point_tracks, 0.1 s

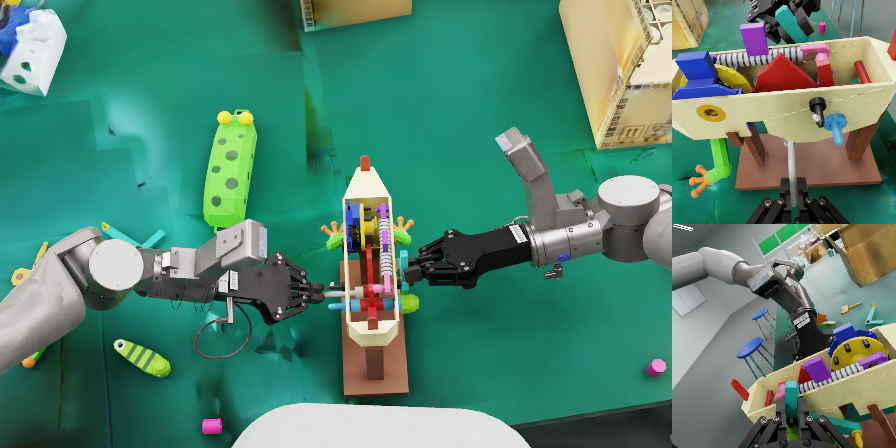R 88 54 913, -97 24 3, -9 -48 87, 11. L -25 89 999, 89 15 42, 4 91 -41, 6. Camera 1010, -6 -48 -88
0: (511.6, 245.5, 0.909)
1: (413.5, 277.2, 0.900)
2: (408.9, 263.4, 0.926)
10: (226.7, 282.1, 0.949)
11: (316.5, 303.2, 0.994)
12: (316.0, 283.8, 1.005)

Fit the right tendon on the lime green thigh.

0: (508.9, 244.6, 0.923)
1: (411.9, 270.7, 0.909)
2: (408.9, 266.4, 0.929)
10: (226.7, 282.1, 0.949)
11: (316.4, 300.9, 0.995)
12: (316.0, 286.0, 1.004)
